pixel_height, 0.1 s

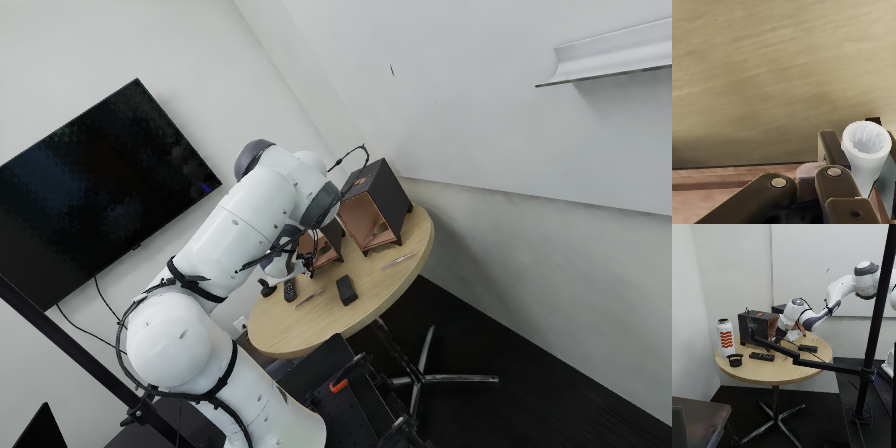R -459 536 1173, 3 87 49, -99 -3 11, 19. Camera 579, -22 34 92, 84 54 0

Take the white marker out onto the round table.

R304270080498504497481
